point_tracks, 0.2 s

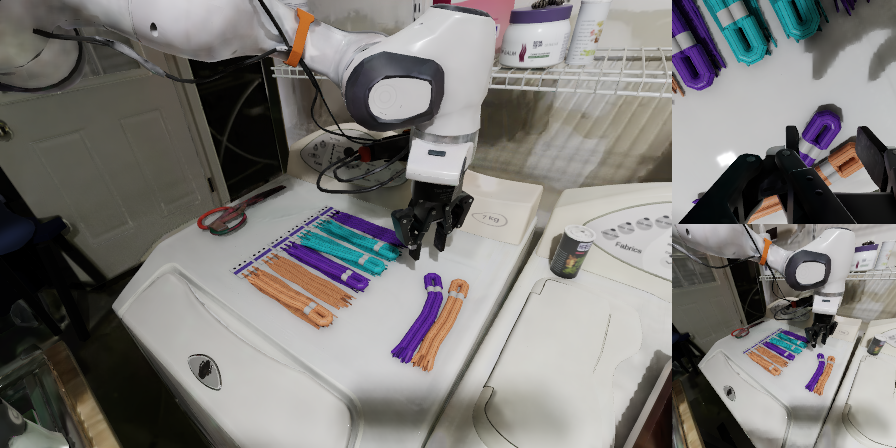R 156 42 569, 5 81 59, 91 -27 30, 48. Camera 446, -8 -82 -57
0: (436.0, 187.6, 0.498)
1: (410.2, 254.6, 0.559)
2: (443.2, 242.9, 0.579)

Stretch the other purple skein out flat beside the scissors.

0: (442.9, 191.4, 0.492)
1: (411.3, 253.7, 0.563)
2: (455.4, 253.6, 0.558)
